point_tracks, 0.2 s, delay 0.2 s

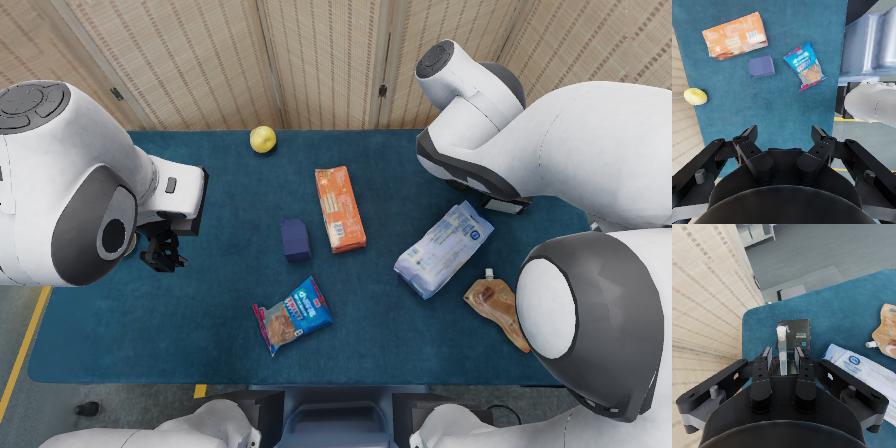R 360 -179 798, 63 25 74, -18 97 -18, 38. L -254 20 597, 1 36 93, -3 93 -36, 85. Camera 875, -2 -39 -92
0: (477.5, 120.4, 0.709)
1: (496.4, 133.3, 0.803)
2: (493.9, 156.9, 0.792)
10: (150.6, 206.7, 0.485)
11: (179.9, 265.9, 0.578)
12: (191.4, 207.3, 0.616)

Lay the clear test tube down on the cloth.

0: (468.8, 123.9, 0.720)
1: (488.7, 125.7, 0.819)
2: (485.8, 168.3, 0.800)
